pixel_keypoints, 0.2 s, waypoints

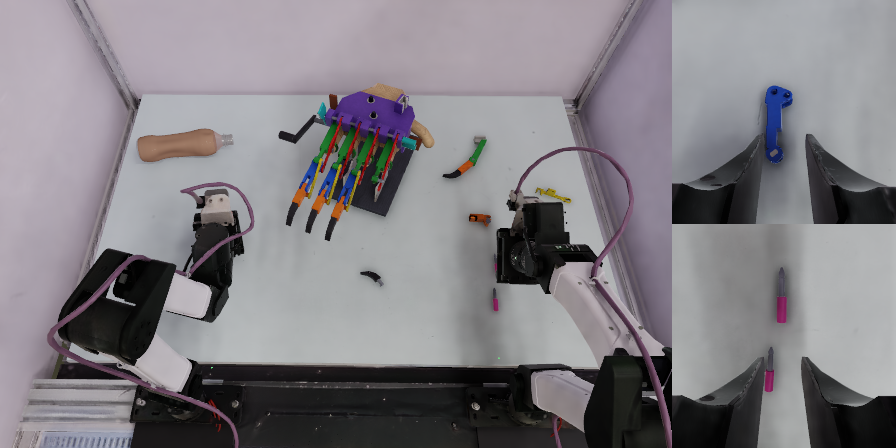R 339 95 976, 2 1 100, 100 1 -2, 28. L -239 4 1055, -12 -65 75, 99 -9 9, 32. Camera 958, -1 -51 -86

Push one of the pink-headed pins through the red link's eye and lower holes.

R693581500657572500685572500 L388563502403498498375503498
